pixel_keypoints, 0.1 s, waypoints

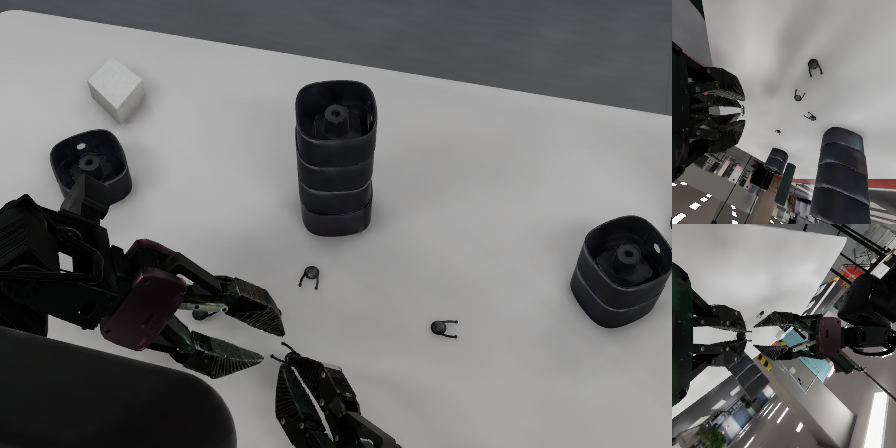R -39 139 964, -45 -65 61, 60 -73 -33, 10. L -67 115 965, 75 38 54, 60 -73 -33, 34. Camera 951, 0 -56 -83

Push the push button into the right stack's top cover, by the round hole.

R517862500453728498465707502 L330620504441672509430694498
